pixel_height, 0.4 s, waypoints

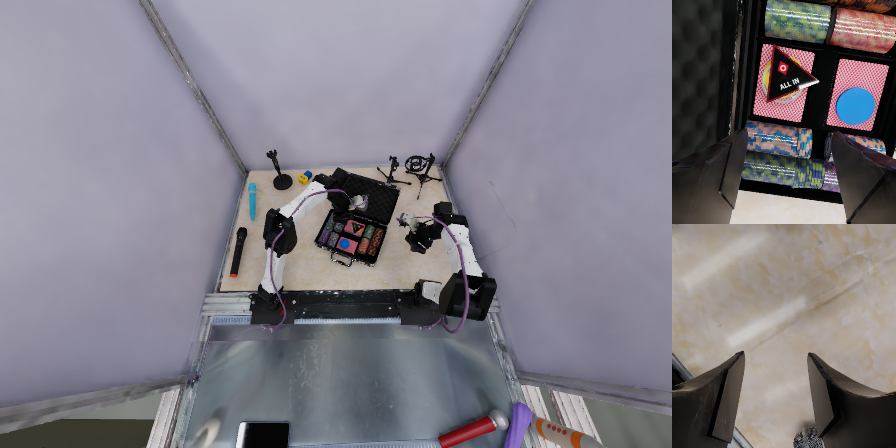R 296 861 379, -43 87 22, 47 1 88, 53. L 18 849 513, 55 82 -13, -26 2 -97, 72. Camera 978, -4 87 49, 100 4 0

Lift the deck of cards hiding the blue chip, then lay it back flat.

R415243117500500500499 L354221076501518517496
